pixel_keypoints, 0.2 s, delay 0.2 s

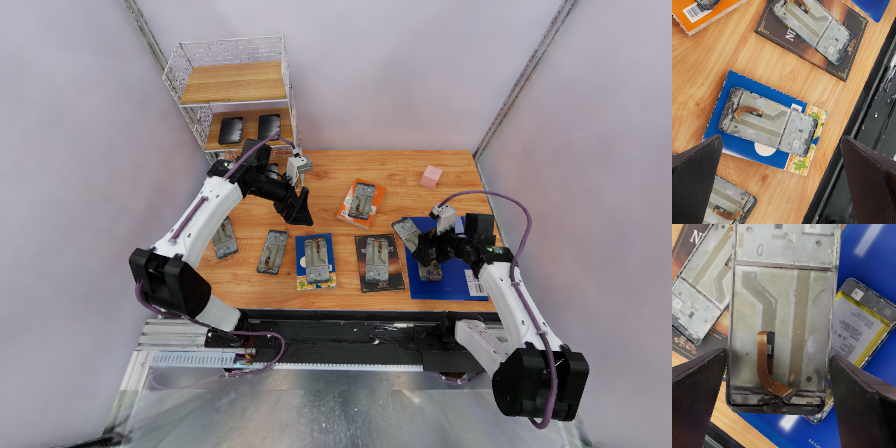R 274 77 816, -46 -13 88, 85 -35 39, 76. L -90 -33 749, 76 22 61, 43 53 -73, 84. Camera 864, -1 -51 -86

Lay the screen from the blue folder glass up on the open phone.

R611533493566534476581510478 L430475495476510487466480492
